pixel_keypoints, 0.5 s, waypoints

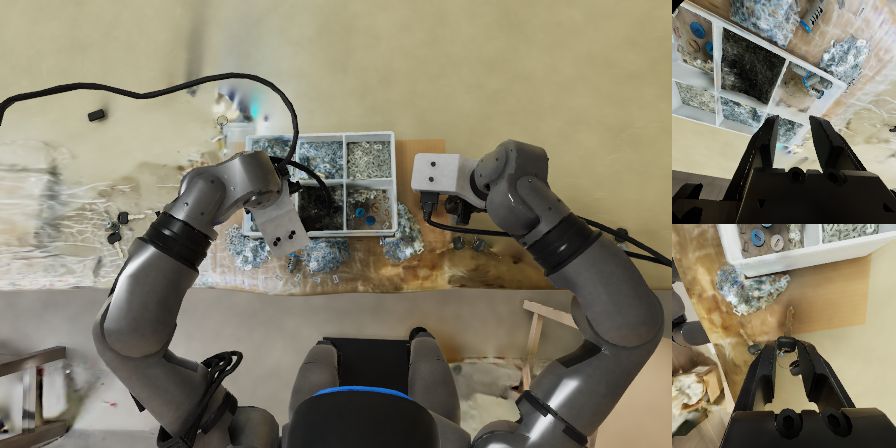R 171 -32 656, -18 19 97, 17 -96 22, 20. L -92 -40 643, -1 6 100, -91 41 -3, 34. Camera 701, -6 -21 -97

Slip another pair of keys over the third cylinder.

R656442511612483512614465506 L424441500421469500453449500
